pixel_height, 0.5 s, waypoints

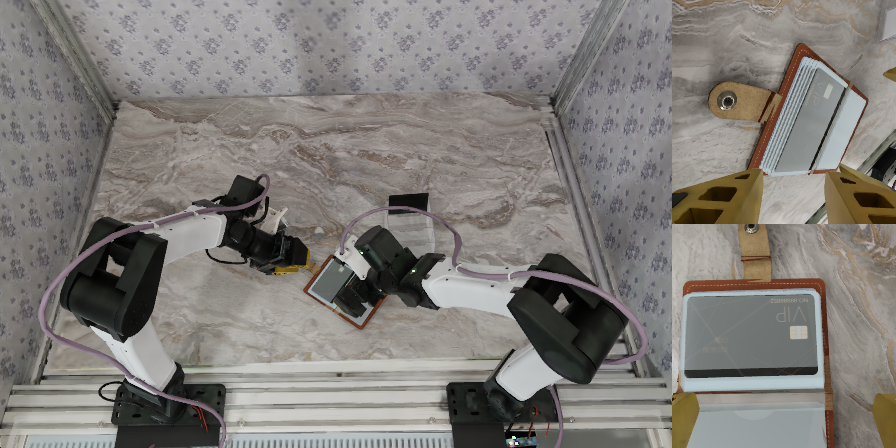R 36 927 401, -43 83 36, 60 -3 80, 91. L -80 911 424, 70 71 -8, 71 -70 -6, 29. Camera 970, -1 87 50, 100 1 0

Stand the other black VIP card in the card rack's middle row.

R354280041499498502499 L300266058500500500499
